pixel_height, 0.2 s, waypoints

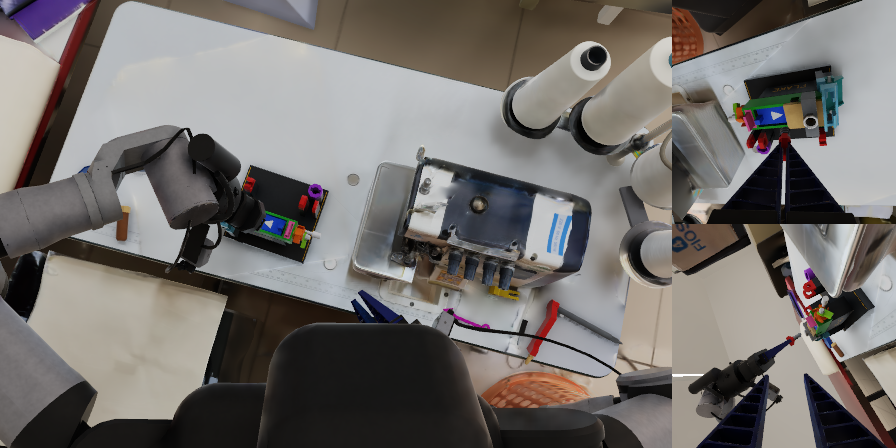R 41 974 51, -58 12 80, -28 90 -34, 37. L -152 982 201, 15 99 -1, -85 14 51, 5. Camera 1159, 0 98 18, 100 0 0

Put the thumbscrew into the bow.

R361300185500500500501 L244210178500497505495
